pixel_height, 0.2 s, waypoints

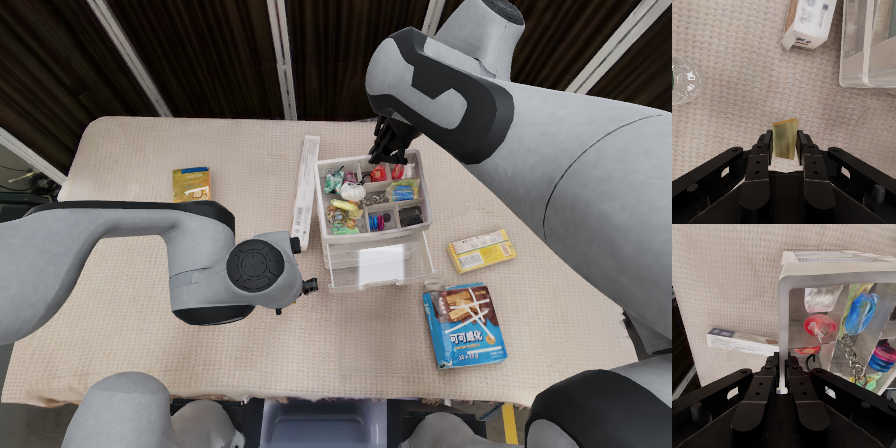R 85 610 391, -35 93 -4, 14 1 -99, 5. L -92 770 149, 2 100 8, 99 -3 14, 24. Camera 849, 1 93 37, 100 -1 0

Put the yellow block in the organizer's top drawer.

R378160229499503498495 L285287154502500499476
